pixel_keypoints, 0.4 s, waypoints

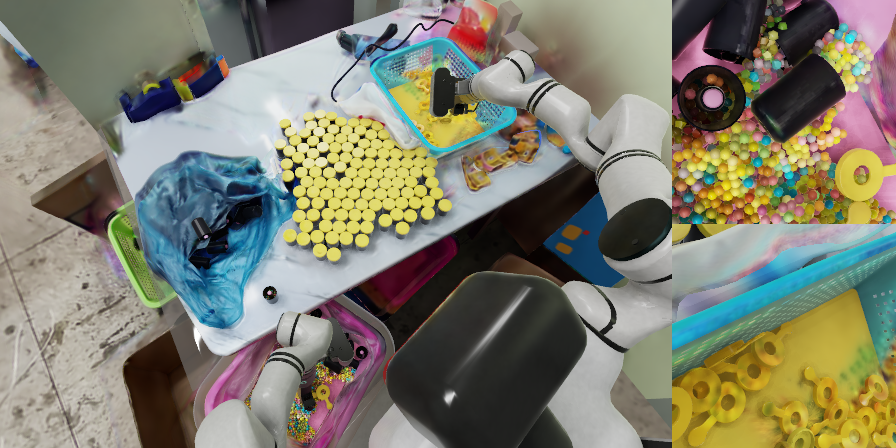R 302 -326 976, -1 -19 98, -2 -98 -19, 26. L -76 399 863, -5 68 73, 44 67 -60, 5. Camera 838, 0 -45 -89

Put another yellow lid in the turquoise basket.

R633299488616321489617299490 L465724493468759496465749491
